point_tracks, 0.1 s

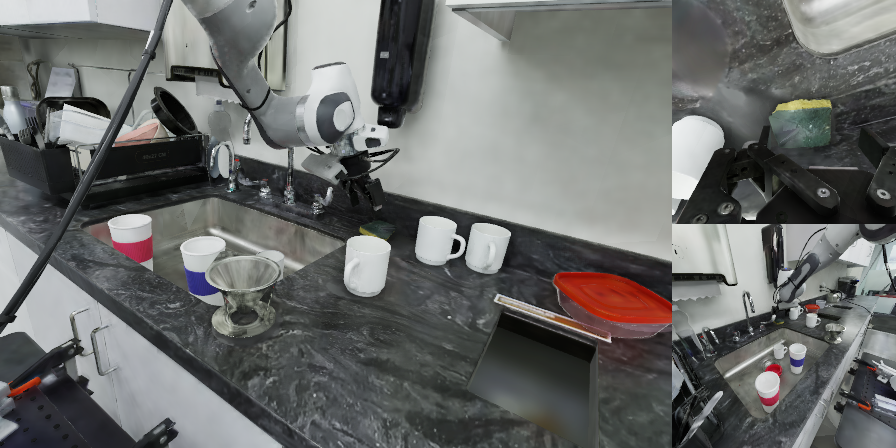R 75 -32 884, 26 81 53, -51 -35 78, 84. Camera 498, 8 -93 -36
0: (355.1, 167.5, 0.820)
1: (379.4, 218.3, 0.843)
2: (354.6, 204.6, 0.924)

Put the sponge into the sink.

0: (364.6, 179.6, 0.832)
1: (392.5, 225.0, 0.867)
2: (362.1, 213.1, 0.940)
